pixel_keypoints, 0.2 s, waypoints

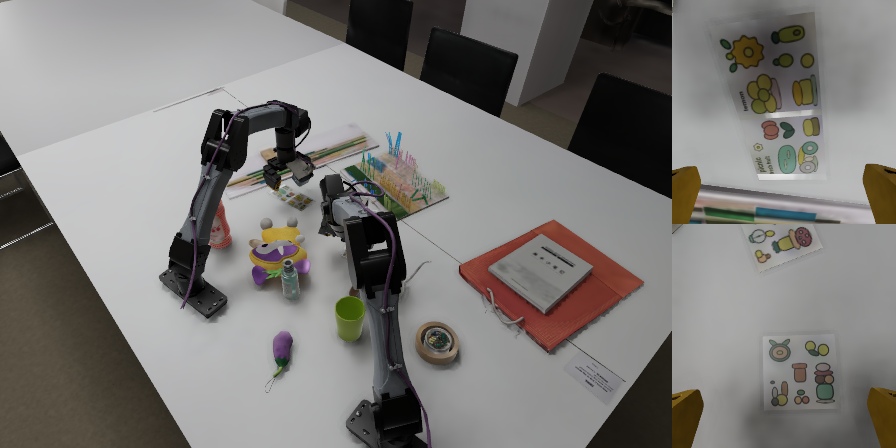R 39 32 1259, 19 28 94, 92 28 -27, 92. L -148 -135 1445, 0 73 68, -73 46 -51, 91. Camera 956, 0 -73 -69

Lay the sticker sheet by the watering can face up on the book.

R510514525497525523537541522 L451388500440446502466427498
